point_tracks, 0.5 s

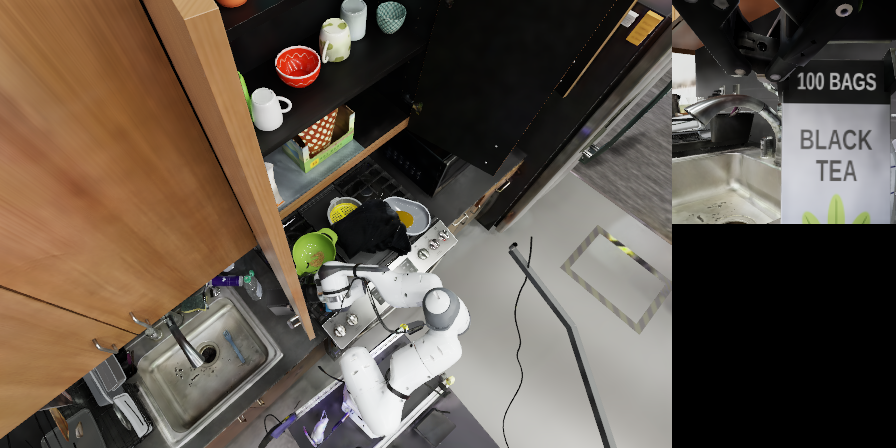R -210 296 1506, -92 19 35, -2 -90 44, 63. Camera 1817, 0 -44 -90
0: (310.6, 293.4, 1.464)
1: (283.7, 307.5, 1.488)
2: (284.6, 287.2, 1.524)

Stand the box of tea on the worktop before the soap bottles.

0: (306.5, 298.7, 1.487)
1: (280.1, 308.4, 1.515)
2: (280.1, 298.0, 1.534)
